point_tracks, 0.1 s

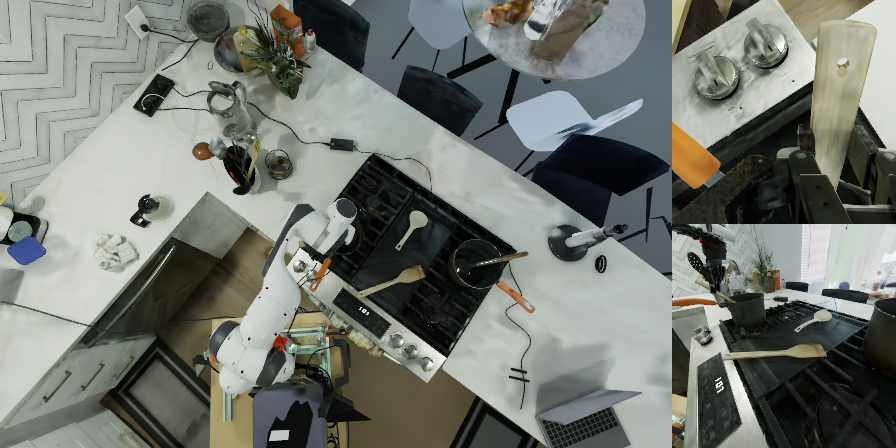R -80 65 1334, -33 34 88, -34 -91 22, 24. Camera 1491, 0 -24 -97
0: (324.9, 230.9, 1.228)
1: (317.3, 246.0, 1.329)
2: (313.7, 235.5, 1.339)

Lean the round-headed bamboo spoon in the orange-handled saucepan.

0: (324.4, 230.8, 1.228)
1: (317.9, 248.4, 1.327)
2: (312.6, 233.1, 1.341)
